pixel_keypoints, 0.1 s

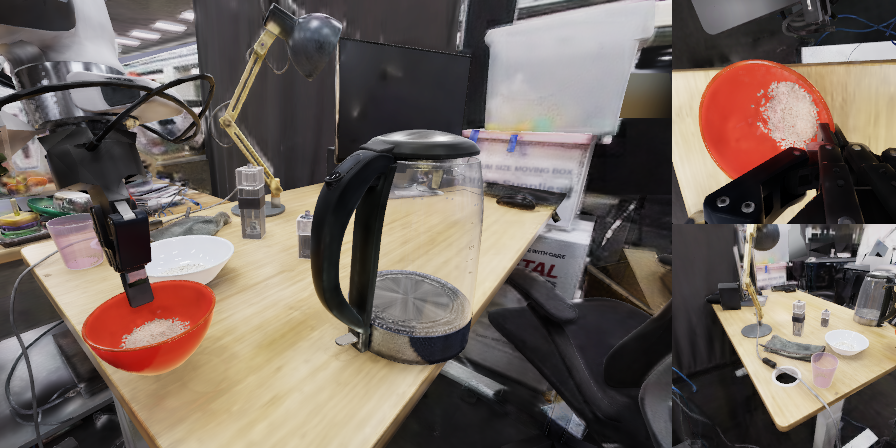R -206 72 343, 20 97 14, -68 4 73, 3. Camera 268, 2 -95 -32

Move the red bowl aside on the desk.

R265430498298603495294600485
